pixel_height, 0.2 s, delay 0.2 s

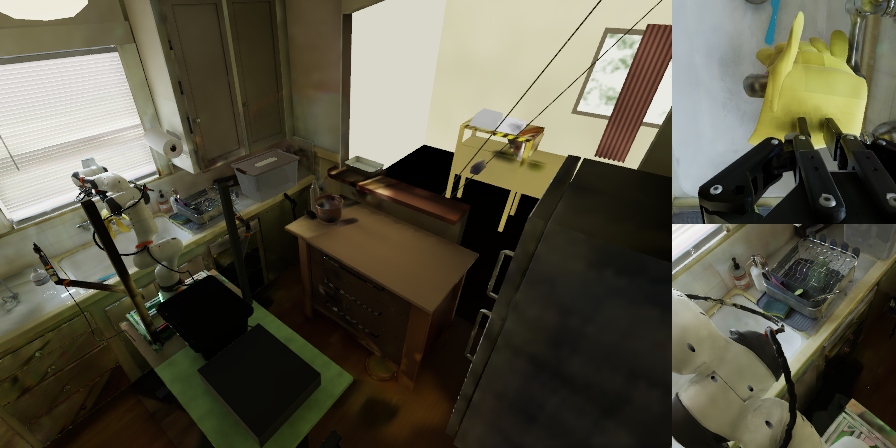R -1484 1182 1883, 1 100 -3, -76 3 65, 16. Camera 1621, 0 57 82, 100 0 0

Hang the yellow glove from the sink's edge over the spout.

R113210410503499502484
